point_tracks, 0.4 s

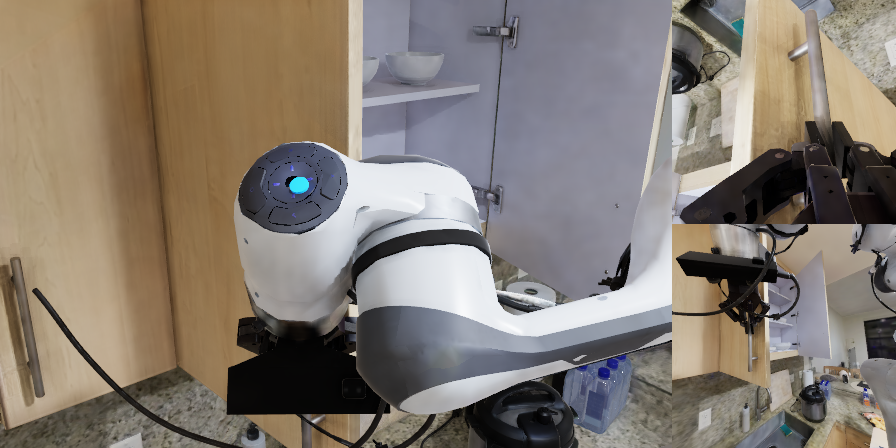R -35 147 696, -2 51 86, -100 1 -2, 13. Camera 1144, 0 -94 -34
0: (300.9, 315.5, 0.592)
1: (319.1, 356.9, 0.696)
2: (289.5, 357.3, 0.695)

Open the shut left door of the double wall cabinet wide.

0: (297.8, 318.9, 0.592)
1: (314.1, 358.8, 0.696)
2: (296.1, 358.8, 0.696)
